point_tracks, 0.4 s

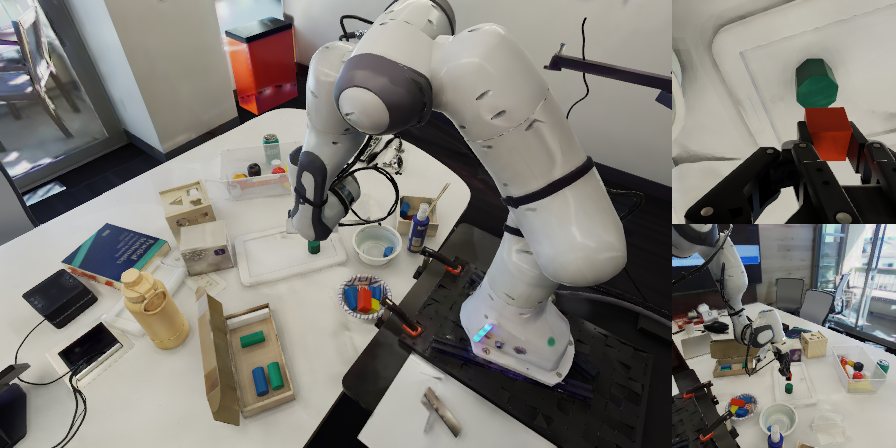R -69 12 1089, 0 49 87, -100 1 0, 30. Camera 904, 0 -70 -72
0: (310.8, 207.1, 0.984)
1: (321.4, 227.8, 1.089)
2: (305.1, 228.0, 1.089)

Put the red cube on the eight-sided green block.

0: (311.1, 215.8, 1.004)
1: (316.7, 235.1, 1.109)
2: (310.2, 235.2, 1.109)
